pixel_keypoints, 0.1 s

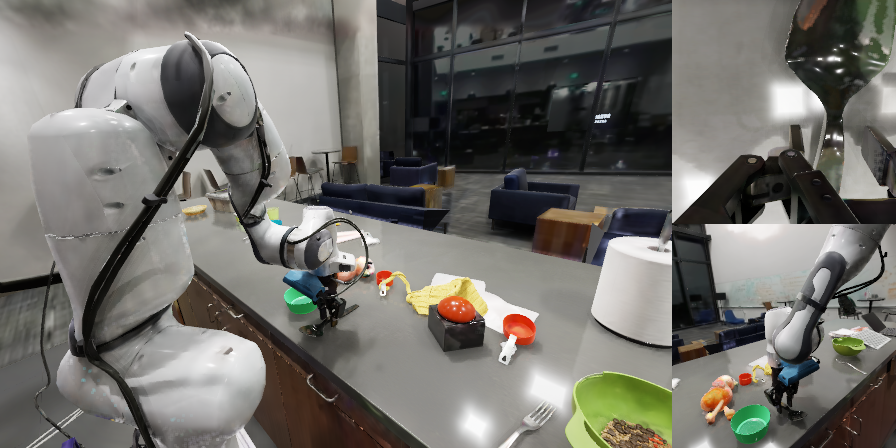R -22 282 796, 7 94 33, -68 -19 71, 44. Camera 543, -8 -94 -33

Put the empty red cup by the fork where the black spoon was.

R489584493501645489485630497
